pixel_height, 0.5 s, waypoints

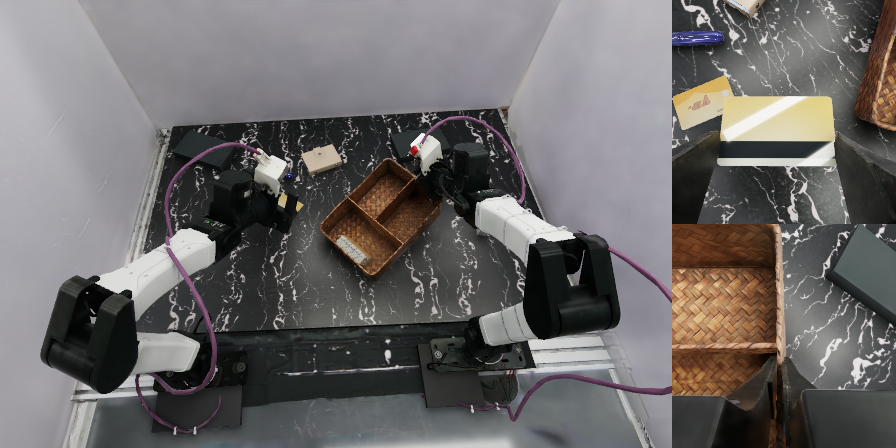R 201 722 560, -48 50 72, 69 -29 66, 5. L -142 718 489, 43 49 76, 86 4 -52, 85. Camera 868, -1 86 52, 100 1 0

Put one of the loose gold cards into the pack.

R420180145500500500495 L349223162441525540496
